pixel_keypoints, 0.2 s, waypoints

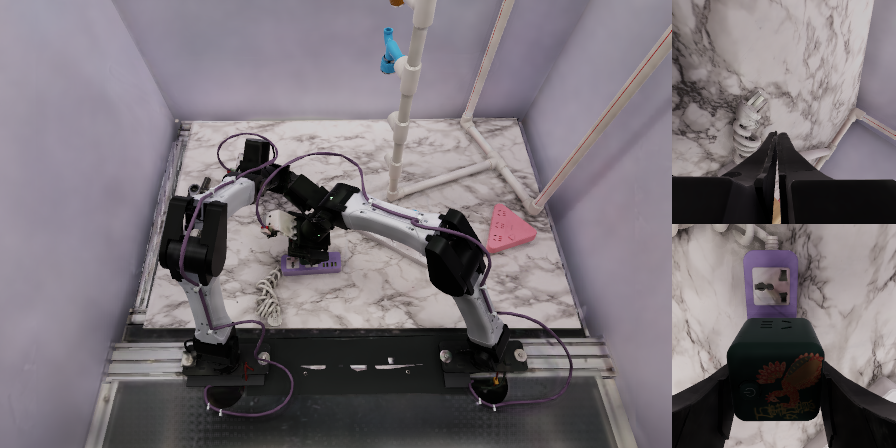R -65 63 968, -46 46 76, -7 -87 48, 58. L -120 -132 1082, 26 -23 94, 25 -92 -29, 0. Camera 968, 0 -49 -87

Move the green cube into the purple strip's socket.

R495509516475551525475532505 L441438500459425500457435500
